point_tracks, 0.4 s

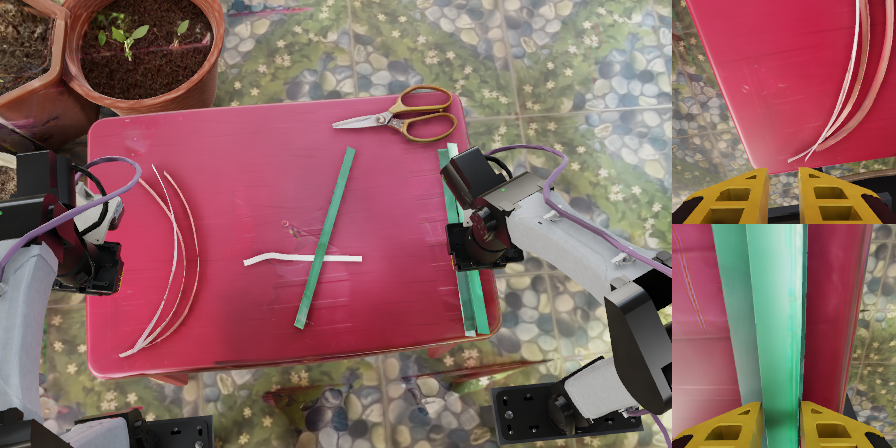R 208 52 1020, -1 31 95, 100 -8 4, 14. L -317 73 901, 0 29 96, 100 9 -3, 11. Camera 1013, 0 -30 -95
0: (490.4, 235.0, 0.906)
1: (461.0, 259.3, 1.019)
2: (483.2, 257.3, 1.021)
10: (66.9, 255.9, 0.786)
11: (112.7, 279.1, 0.900)
12: (90.2, 276.9, 0.901)

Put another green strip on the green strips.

0: (490.4, 235.1, 0.903)
1: (456.7, 259.8, 1.016)
2: (488.7, 256.9, 1.018)
10: (66.7, 255.9, 0.786)
11: (112.4, 279.2, 0.900)
12: (90.5, 277.1, 0.901)
